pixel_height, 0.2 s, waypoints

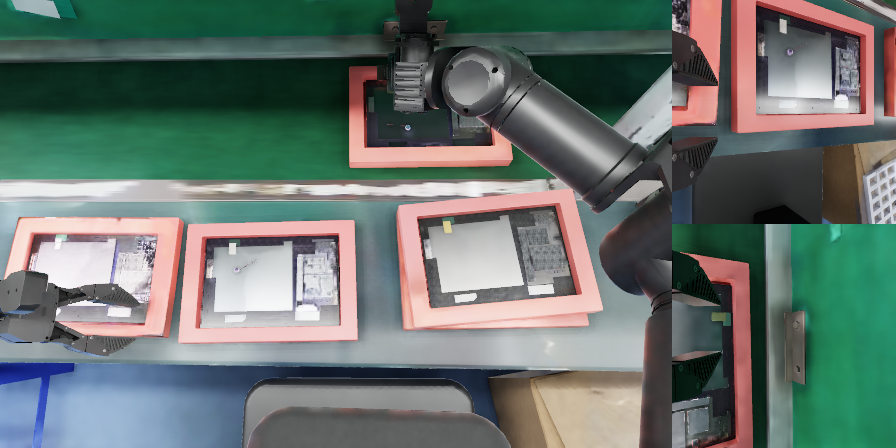R 92 735 517, 1 82 57, 100 0 -1, 45. L -365 760 85, 59 81 0, 0 0 -100, 49. Camera 852, -4 95 31, 100 4 0

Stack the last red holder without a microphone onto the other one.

R415069127500499501499 L140322092500503503501
